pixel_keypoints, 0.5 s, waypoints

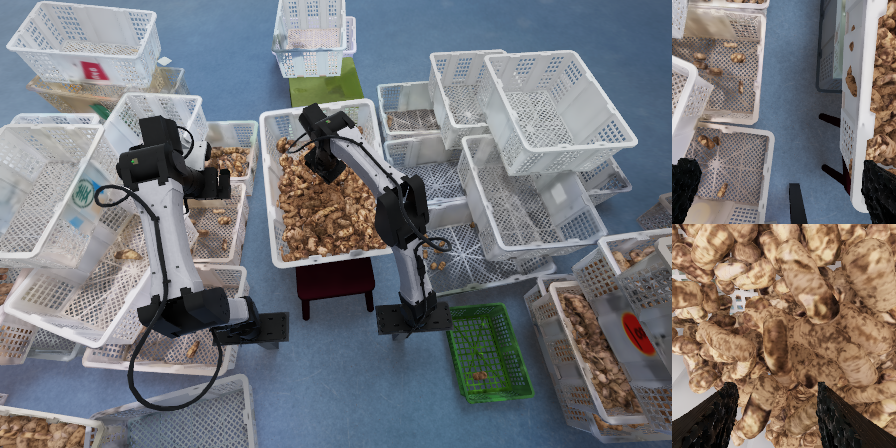R -40 -145 915, -13 25 96, 75 66 -7, 48. L -304 -81 741, -1 4 100, 100 -5 1, 94. Camera 1214, -2 -47 -88

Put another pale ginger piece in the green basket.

R488416574474430564494451566 L350436500
